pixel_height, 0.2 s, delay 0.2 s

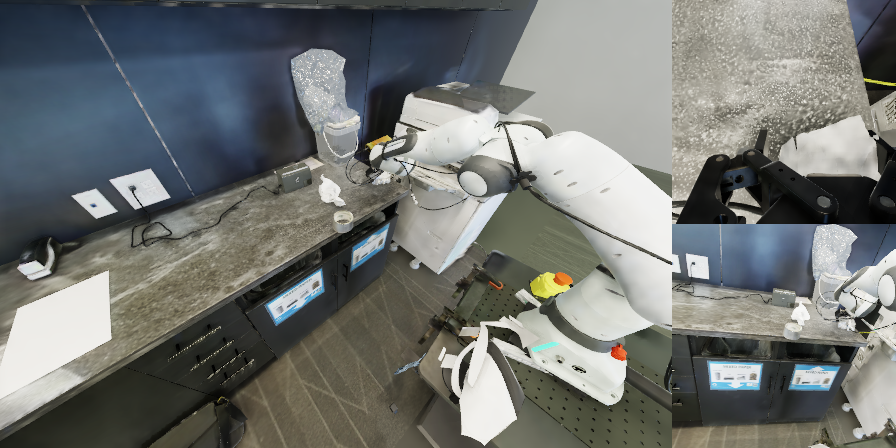R 199 599 995, -29 80 52, 82 -7 57, 88. Camera 637, 0 70 71, 100 0 0

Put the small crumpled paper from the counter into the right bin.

R373173039500500500500
